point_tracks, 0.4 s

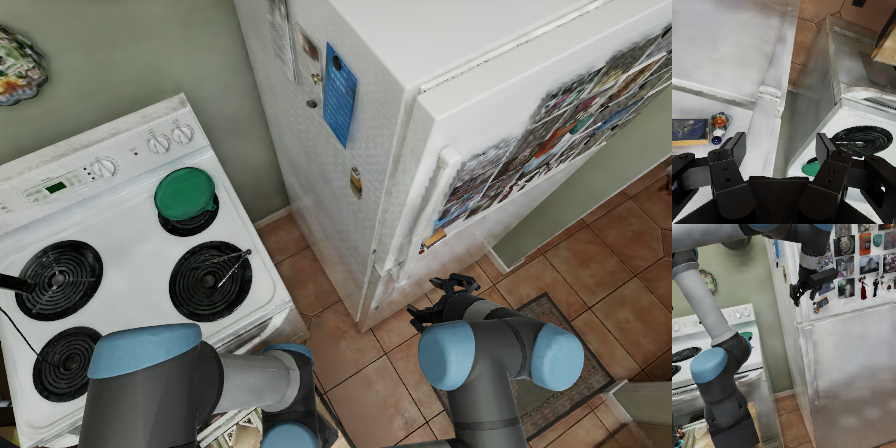R 176 144 721, -34 -8 94, -69 70 -19, 62. Camera 1058, 0 -41 -91
0: (465.5, 315.8, 0.609)
1: (437.8, 281.3, 0.729)
2: (411.1, 311.9, 0.713)

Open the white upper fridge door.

0: (449.5, 303.7, 0.673)
1: (426.2, 263.8, 0.781)
2: (397.6, 281.1, 0.766)
